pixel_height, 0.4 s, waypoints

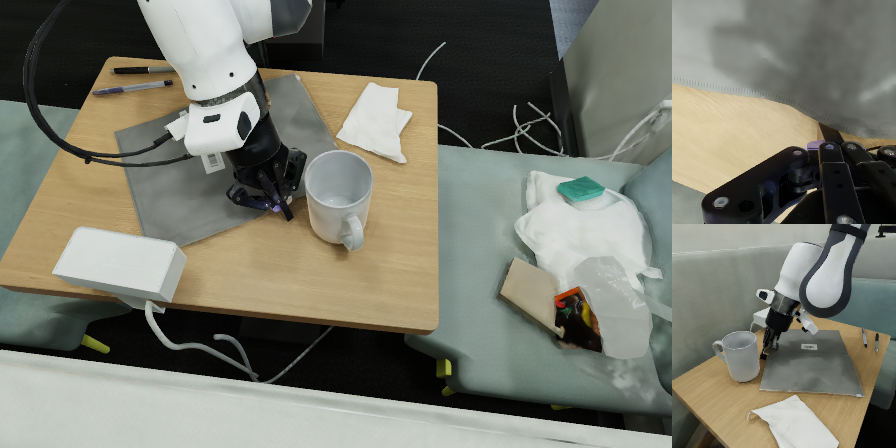R -76 537 298, 26 92 -31, 76 0 64, 0. Camera 552, 0 89 46, 100 0 0

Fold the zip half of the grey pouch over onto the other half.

R282201009499499499500
